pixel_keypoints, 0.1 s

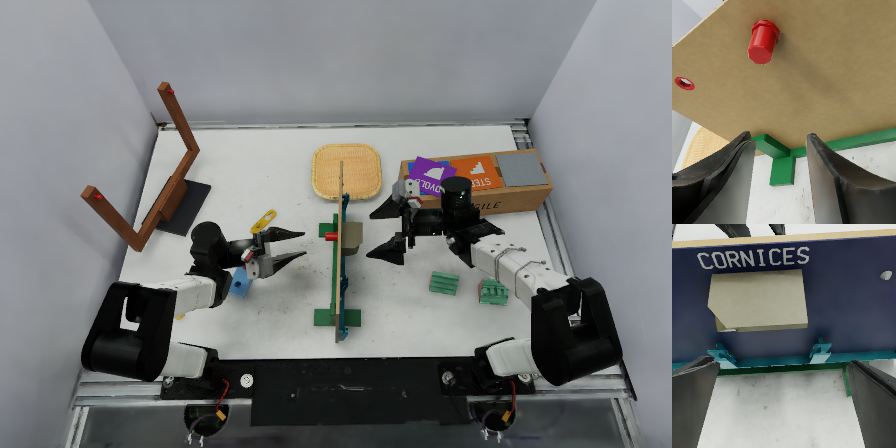R 82 20 889, -97 3 22, 9 -83 54, 89. L -80 44 903, 99 -11 6, 10 99 12, 38. Camera 959, -2 -51 -86

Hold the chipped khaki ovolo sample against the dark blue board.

R591510497536549492535484489 L417521493473538486472506475
